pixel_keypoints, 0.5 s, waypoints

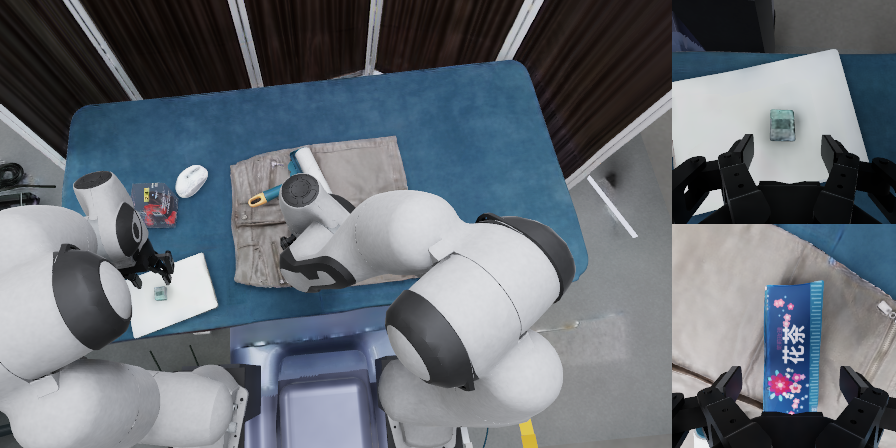R -63 37 1090, 0 30 95, -85 51 -15, 85. L -448 140 1068, 4 69 73, -99 12 -6, 60. Camera 1116, 1 -32 -95

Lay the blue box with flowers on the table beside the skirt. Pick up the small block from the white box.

R474508534493514530458544529 L306544522307593520342586520
